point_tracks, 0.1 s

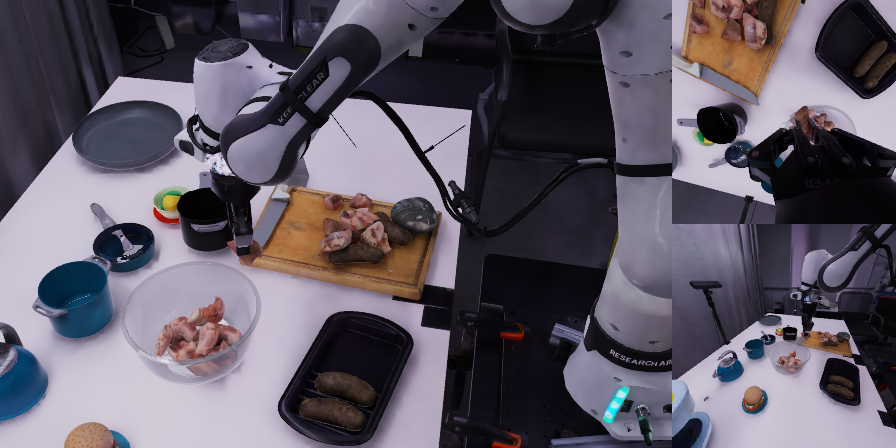R -149 32 1175, -1 75 66, 22 65 -73, 18. Camera 970, 0 -75 -66
0: (236.5, 185.1, 1.095)
1: (241.1, 236.2, 1.189)
2: (244.0, 252.0, 1.161)

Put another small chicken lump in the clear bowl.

0: (221.6, 209.5, 1.084)
1: (227.9, 263.1, 1.171)
2: (230.9, 271.6, 1.157)
